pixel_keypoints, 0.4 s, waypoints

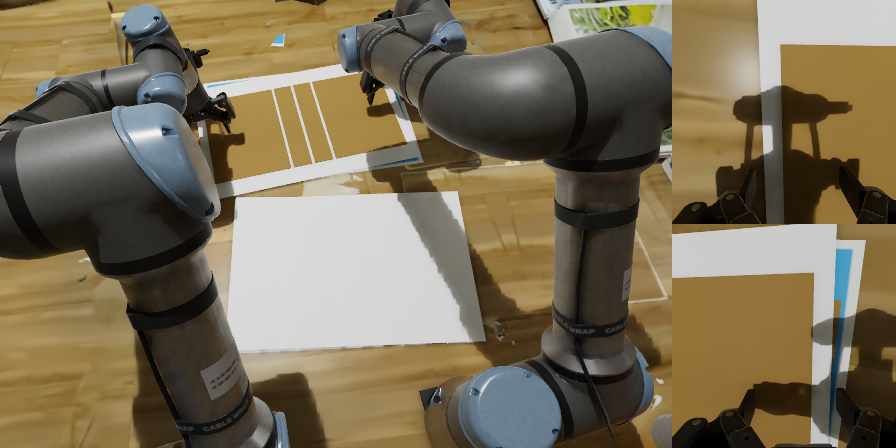R 120 -299 1086, -13 48 87, 96 -17 23, 80. L -285 -204 1034, 12 42 90, 96 -28 1, 80. Camera 852, 1 -46 -89

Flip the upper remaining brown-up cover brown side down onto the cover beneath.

R562258504530320504568314504 L357317506400359505356378505
